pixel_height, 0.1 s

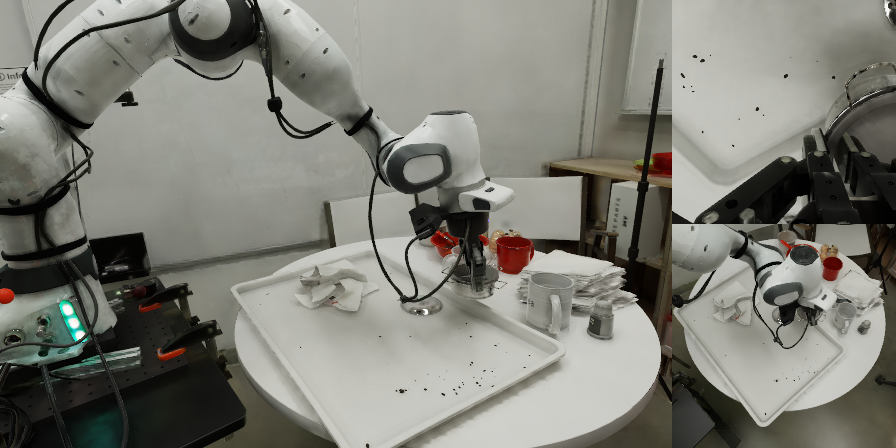R 255 380 757, 17 99 -1, 9 0 100, 13. Camera 485, -2 29 96, 100 7 0

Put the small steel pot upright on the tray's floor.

R465289112501513498487
